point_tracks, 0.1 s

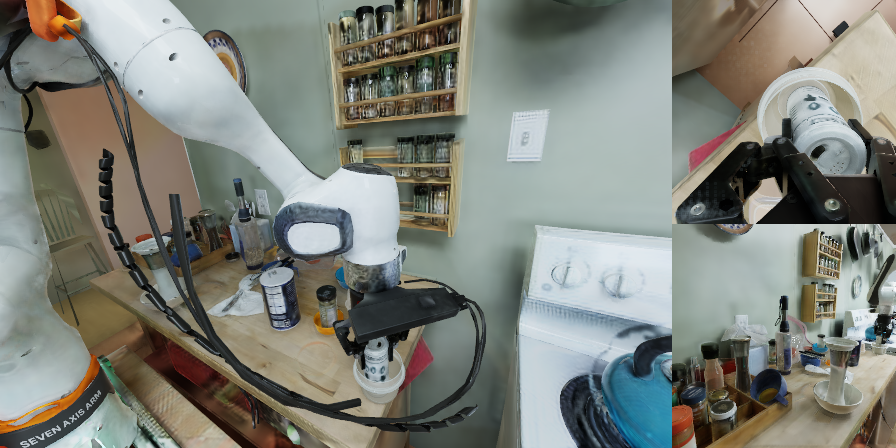R 72 243 481, 8 93 36, -97 16 -20, 48. Camera 482, -9 -93 -35
0: (373.4, 303.4, 0.438)
1: (392.9, 352.4, 0.488)
2: (357.7, 362.3, 0.475)

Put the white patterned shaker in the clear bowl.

0: (375.8, 304.5, 0.439)
1: (403.0, 351.7, 0.491)
2: (351.9, 366.1, 0.471)
